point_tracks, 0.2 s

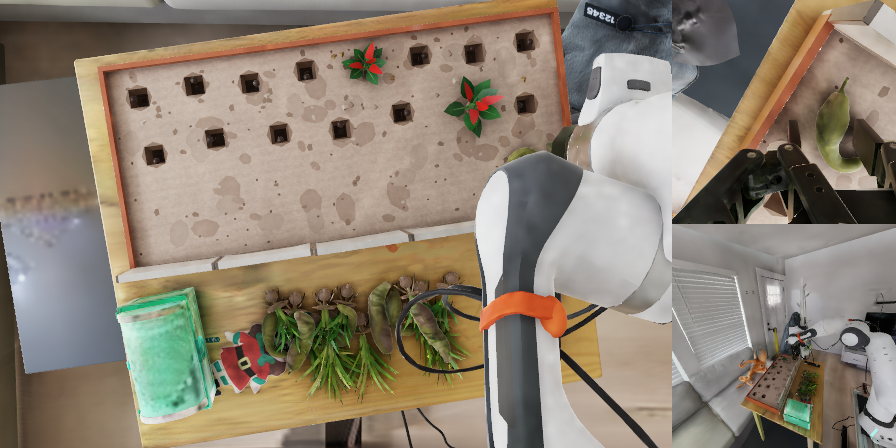R 249 -76 742, -5 -6 100, -77 64 0, 42. Camera 777, 5 6 -100
0: (587.3, 156.4, 0.623)
1: (562.0, 144.8, 0.742)
2: (522.1, 177.5, 0.742)

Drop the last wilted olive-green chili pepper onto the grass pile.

0: (589.0, 159.2, 0.619)
1: (563.0, 146.6, 0.739)
2: (522.6, 179.8, 0.739)
